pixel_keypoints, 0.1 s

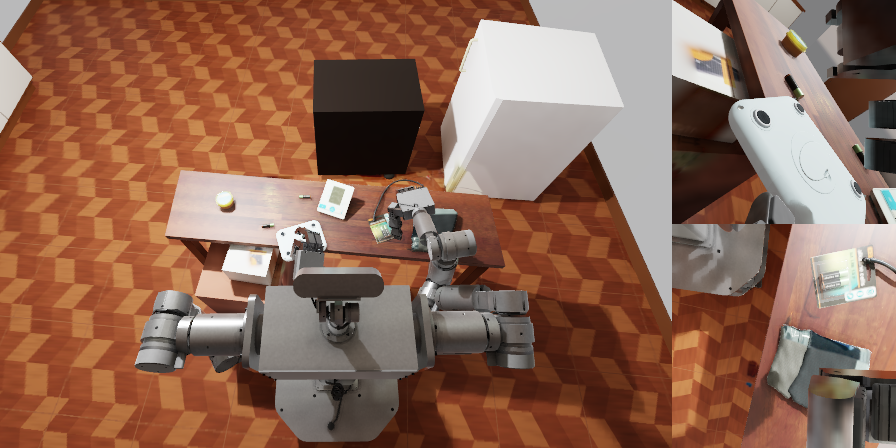R 232 -10 1166, 0 67 74, -46 66 -59, 122, tips -60 -29 152, -101 -167 147, -77 -189 143, -6 -90 64. L -117 97 1293, -34 -6 94, -25 -96 -15, 70, tips -59 74 135, -72 151 129, -50 179 130, -11 105 32. Camera 1247, 0 -46 -89

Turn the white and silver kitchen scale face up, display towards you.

R575456500576475502561519497t500499500i500500500m500500500r500500501 L477548510465522509473560510t500500500i500500500m500500500
